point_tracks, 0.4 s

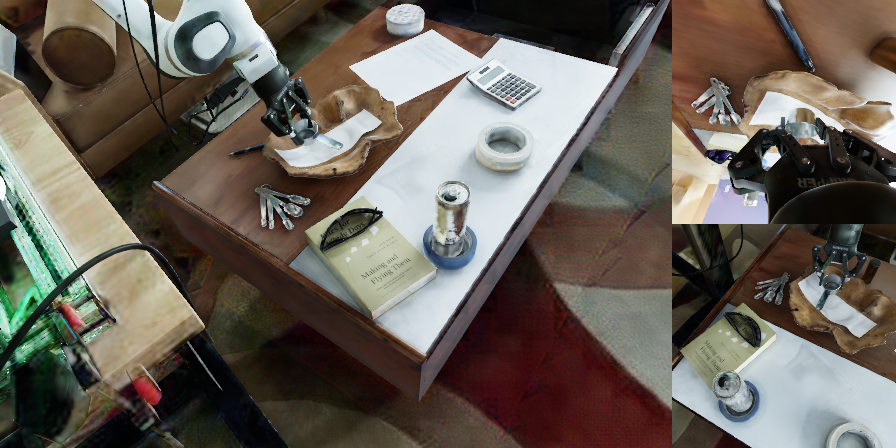R -69 -199 1009, 48 66 57, 41 -75 52, 54. Camera 721, -11 -61 -78
0: (273.1, 86.1, 0.940)
1: (296.3, 143.4, 0.989)
2: (311.6, 121.5, 1.028)

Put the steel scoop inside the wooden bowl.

0: (277.2, 88.6, 0.946)
1: (300.8, 142.8, 1.002)
2: (312.1, 127.0, 1.030)
